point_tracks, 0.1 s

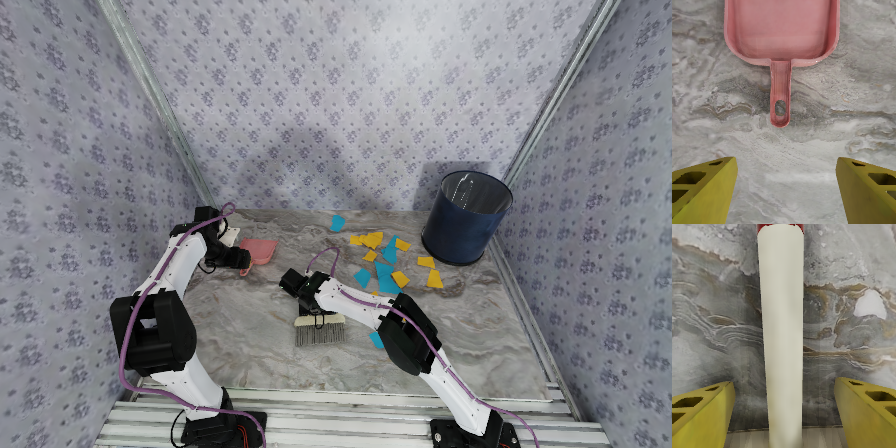R -54 270 862, 4 40 91, 100 -10 0, 62. L -321 125 840, 8 41 91, 99 2 -10, 61. Camera 831, -2 -68 -73
0: (315.4, 302.1, 0.752)
1: (306.9, 308.3, 0.862)
2: (332.0, 305.8, 0.862)
10: (216.0, 251.6, 0.731)
11: (247.0, 264.0, 0.836)
12: (222.5, 263.1, 0.844)

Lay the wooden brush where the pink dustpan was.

0: (317.1, 297.2, 0.707)
1: (307.3, 304.4, 0.816)
2: (333.9, 301.6, 0.818)
10: (216.0, 251.6, 0.731)
11: (247.2, 264.1, 0.835)
12: (222.4, 263.1, 0.844)
